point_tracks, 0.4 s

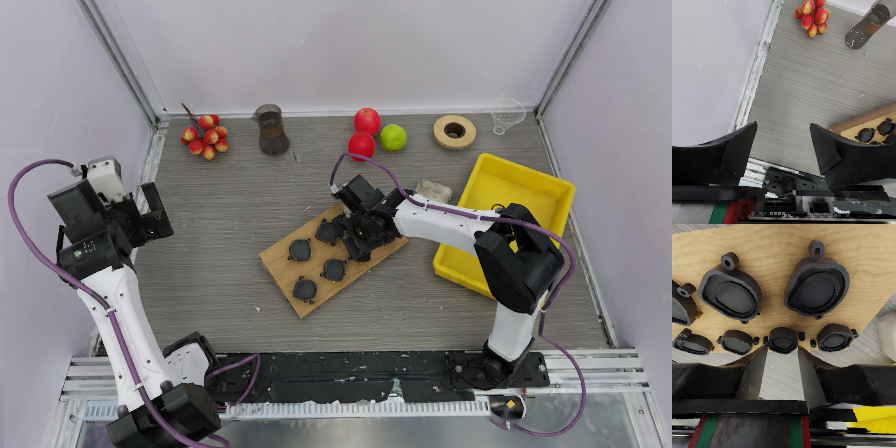R 61 55 993, -23 18 96, 84 -46 29, 50. L -379 3 813, -19 -33 92, 95 -29 9, 84. Camera 951, -2 -50 -87
0: (378.3, 239.8, 0.878)
1: (349.4, 254.4, 0.983)
2: (374.0, 240.3, 1.003)
10: (121.7, 249.5, 0.703)
11: (165.9, 217.4, 0.818)
12: (112.3, 233.4, 0.809)

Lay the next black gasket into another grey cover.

0: (423.4, 218.3, 0.849)
1: (390.9, 236.3, 0.956)
2: (415.7, 222.4, 0.974)
